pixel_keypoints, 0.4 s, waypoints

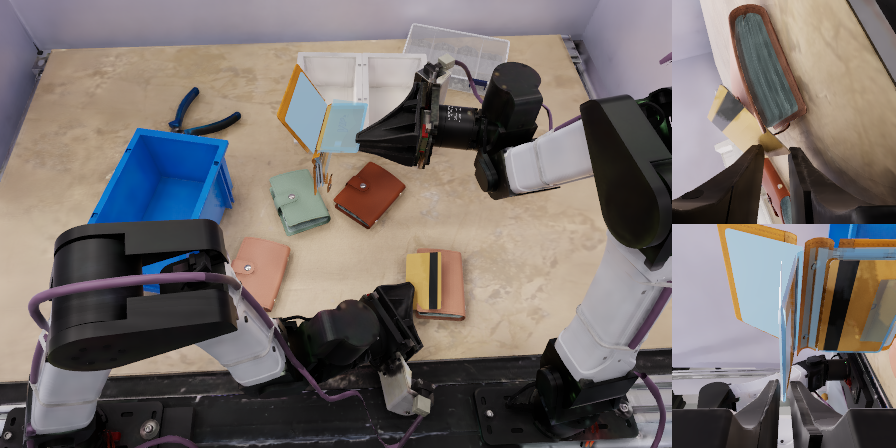R 40 -115 661, -99 -12 8, 0 54 84, 6. L 101 108 730, 78 -17 60, -38 64 67, 16. Camera 702, 0 -53 -85

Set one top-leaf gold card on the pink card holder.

R620385500530364504529379496 L510639495570610485580592487
